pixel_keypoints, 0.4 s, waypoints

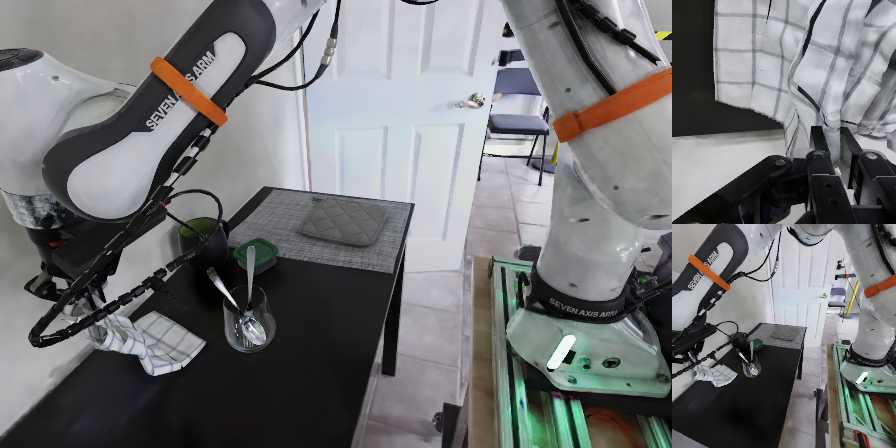R -364 113 567, -14 78 60, -41 51 -76, 9. Camera 552, -3 -85 -53

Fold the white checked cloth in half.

R247519528273602518262614531
